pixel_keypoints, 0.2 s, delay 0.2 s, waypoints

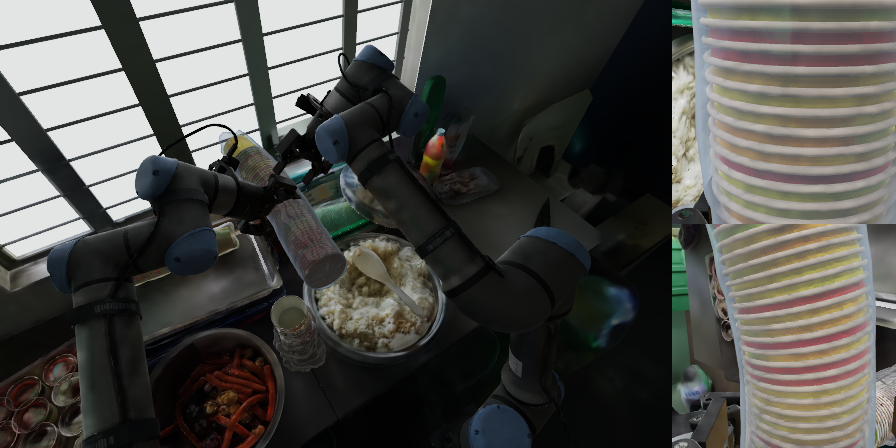R -104 -101 825, -61 73 33, 60 15 78, 88. L -101 -26 815, 61 15 78, 60 -73 -33, 78. Camera 1129, 0 -62 -78

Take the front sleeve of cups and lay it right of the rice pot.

R472403525425456528456470519 L413468500463468508448497492
